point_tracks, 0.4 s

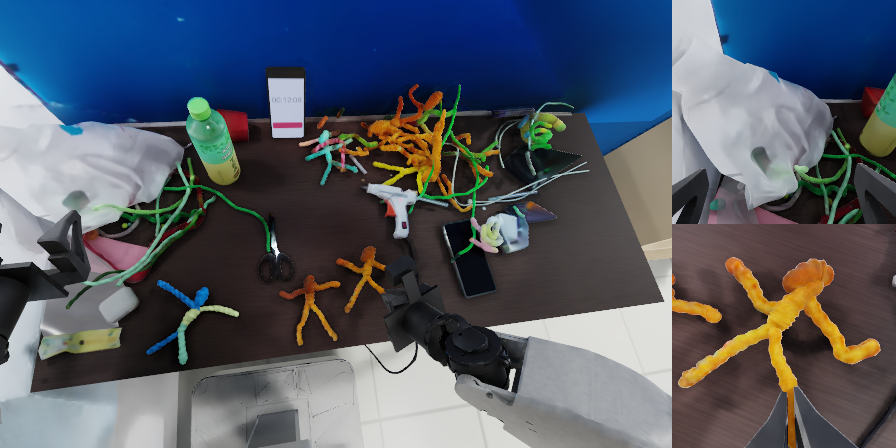R 92 131 581, -38 -18 91, 86 -43 28, 4. L -372 0 398, -15 -76 63, 99 -9 13, 89. Camera 626, 13 -33 -94
0: (430.7, 328.7, 0.472)
1: (382.0, 300.4, 0.578)
2: (393.0, 293.9, 0.585)
10: (-19.3, 315.6, 0.322)
11: (81.8, 220.2, 0.406)
12: (-16.9, 228.1, 0.391)

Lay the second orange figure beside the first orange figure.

0: (427.5, 331.8, 0.484)
1: (381.1, 302.6, 0.590)
2: (390.1, 297.3, 0.595)
10: (-19.3, 315.6, 0.322)
11: (82.1, 220.2, 0.406)
12: (-17.3, 228.2, 0.391)
